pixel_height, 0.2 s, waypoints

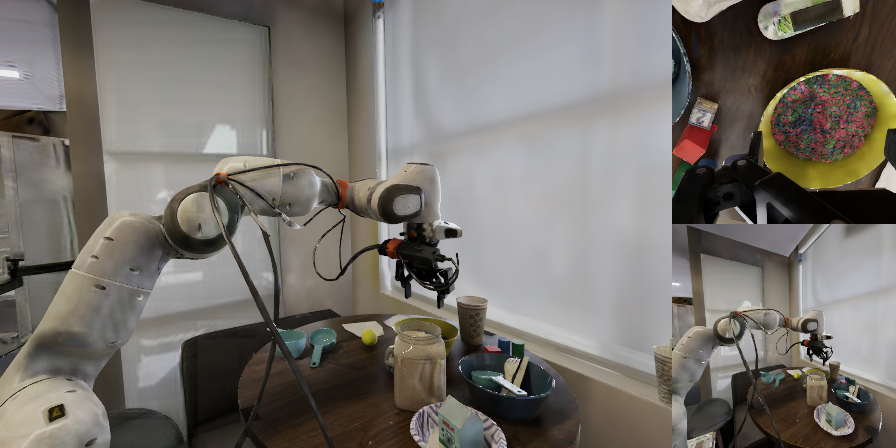R 214 256 807, 6 99 16, -70 -7 71, 88. Camera 418, 0 6 100, 100 3 0

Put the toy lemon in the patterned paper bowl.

R410303154496530503500
